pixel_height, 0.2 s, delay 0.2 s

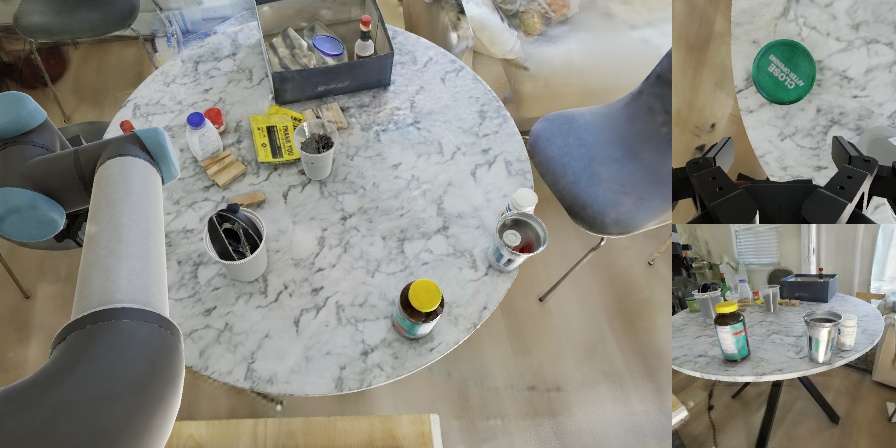R -412 765 385, 5 100 -8, 86 0 52, 85. Camera 943, 0 89 46, 100 0 0

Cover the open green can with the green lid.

R109228185501500500501
